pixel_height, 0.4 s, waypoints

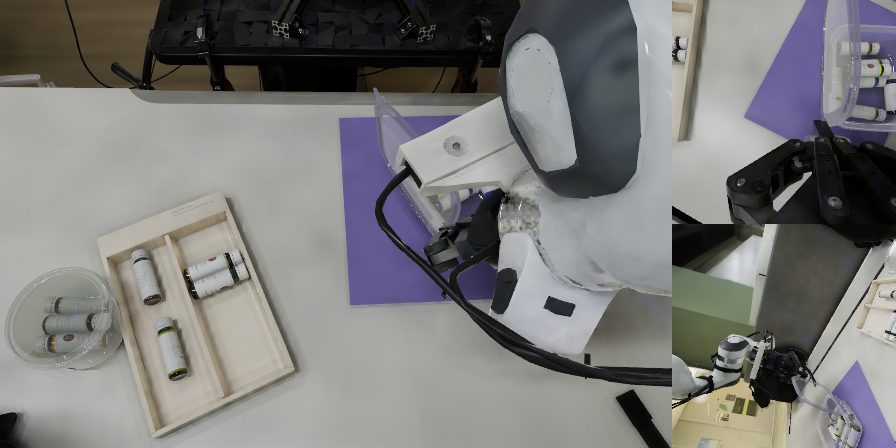R 130 452 225, -18 90 40, 88 -4 48, 0. Camera 617, 1 89 46, 100 -1 0

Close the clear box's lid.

R495194176487501498499
